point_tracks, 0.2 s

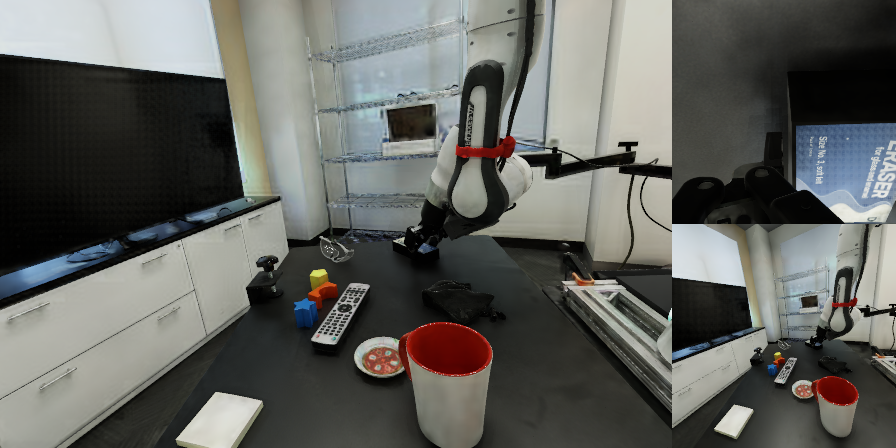R 222 71 834, -11 75 65, -87 24 -43, 64. Camera 357, -12 -95 -29
0: (436.3, 215.7, 0.756)
1: (433.6, 246.9, 0.852)
2: (409.2, 256.0, 0.816)

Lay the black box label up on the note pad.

0: (436.4, 215.2, 0.755)
1: (428.3, 248.7, 0.842)
2: (415.8, 253.5, 0.823)
